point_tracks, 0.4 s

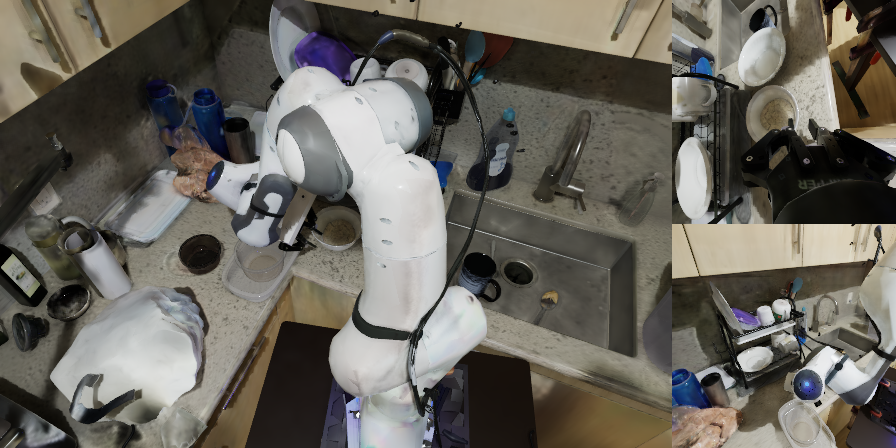R -56 37 1171, 58 41 71, -43 89 -16, 33. Camera 997, -1 -66 -75
0: (284.5, 219.0, 1.086)
1: (319.0, 229.0, 1.175)
2: (310.3, 246.9, 1.167)

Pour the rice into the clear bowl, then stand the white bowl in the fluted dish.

0: (289.4, 221.5, 1.098)
1: (323.0, 231.2, 1.188)
2: (314.5, 248.7, 1.180)
